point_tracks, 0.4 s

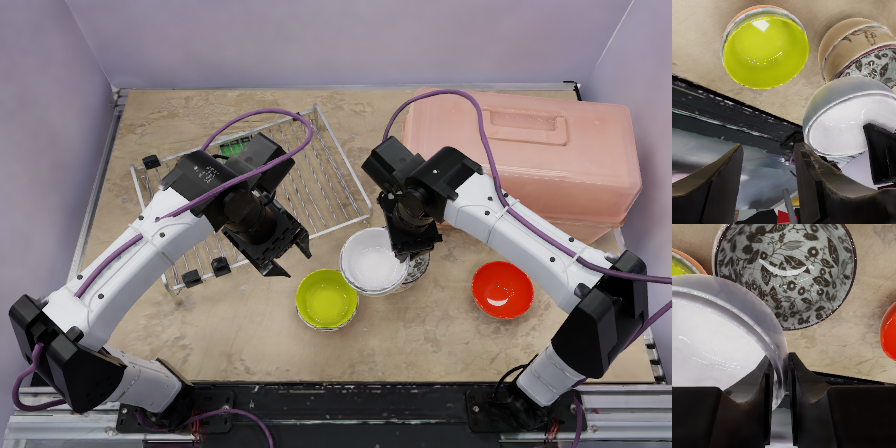R 116 48 873, -5 26 96, 98 -17 10, 10. L -68 55 816, 23 34 91, 70 -71 9, 40. Camera 966, -2 -48 -88
0: (419.6, 235.3, 0.757)
1: (396.6, 254.1, 0.871)
2: (413.7, 250.9, 0.874)
10: (265.9, 235.2, 0.707)
11: (306.2, 245.6, 0.819)
12: (279.5, 272.9, 0.814)

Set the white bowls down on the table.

0: (390.6, 223.9, 0.751)
1: (368.8, 240.2, 0.866)
2: (379.9, 236.9, 0.869)
10: (266.0, 237.0, 0.705)
11: (306.5, 248.5, 0.817)
12: (279.8, 275.7, 0.811)
